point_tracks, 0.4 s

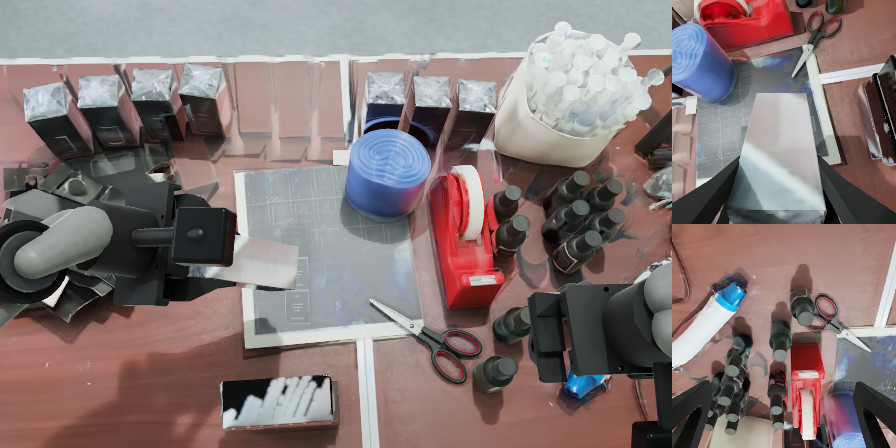R 217 106 531, -4 35 94, -100 2 -5, 89. L -105 32 581, 65 18 73, -6 98 -18, 43. Camera 745, 4 -36 -93
0: (663.2, 318.7, 0.418)
1: (649.3, 345.2, 0.534)
2: (525.6, 349.1, 0.528)
10: (106.8, 237.9, 0.493)
11: (221.8, 291.9, 0.576)
12: (228.0, 225.5, 0.587)

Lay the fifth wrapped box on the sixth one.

10: (78.6, 297.4, 0.478)
11: (223.7, 317.5, 0.538)
12: (224.4, 294.7, 0.543)
